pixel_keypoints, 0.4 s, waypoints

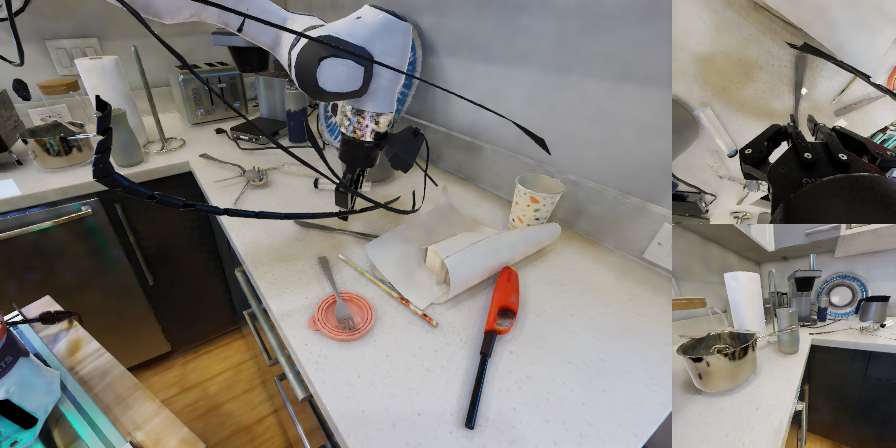R 22 -27 668, -15 78 60, -37 52 -77, 28. Camera 410, -2 -83 -56

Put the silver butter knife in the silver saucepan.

R522434541514500533507515542
